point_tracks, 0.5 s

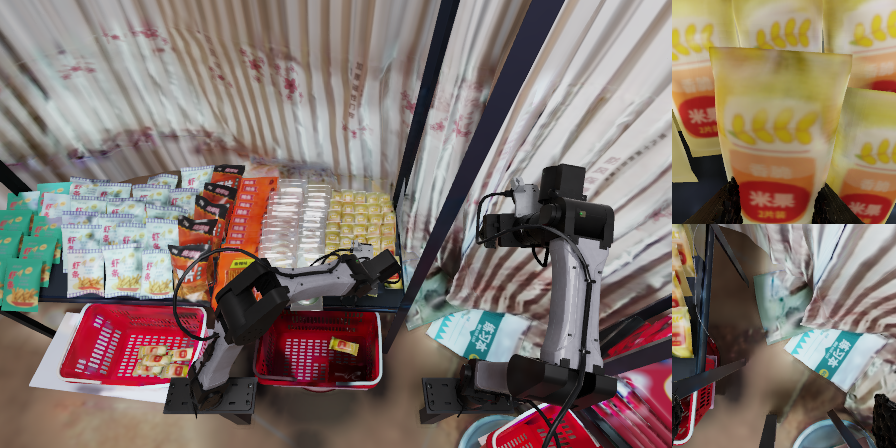R 365 22 796, -4 11 99, 100 1 3, 94. L 59 150 1021, 2 7 100, 100 9 -3, 34. Camera 1415, 2 -56 -83
0: (536.1, 228.7, 0.677)
1: (478.3, 234.0, 0.794)
2: (529.9, 234.4, 0.798)
10: (359.1, 281.8, 0.901)
11: (367.0, 278.9, 1.020)
12: (347.7, 277.0, 1.022)

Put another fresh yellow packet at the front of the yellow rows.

0: (536.1, 228.7, 0.676)
1: (478.3, 234.0, 0.794)
2: (529.9, 234.4, 0.798)
10: (357.5, 282.7, 0.911)
11: (366.1, 279.3, 1.031)
12: (342.8, 276.8, 1.030)
